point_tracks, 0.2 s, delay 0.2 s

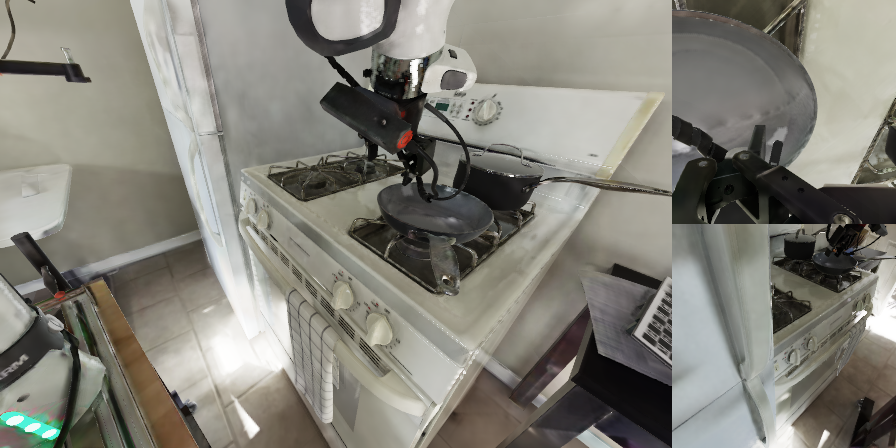R 104 -105 480, 7 55 83, -64 -62 46, 88. Camera 284, 4 -85 -53
0: (397.2, 115.0, 0.380)
1: (410.4, 185.8, 0.455)
2: (369.6, 157.5, 0.505)

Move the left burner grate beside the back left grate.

0: (368.9, 109.1, 0.423)
1: (387.8, 174.0, 0.496)
2: (349.4, 151.9, 0.546)
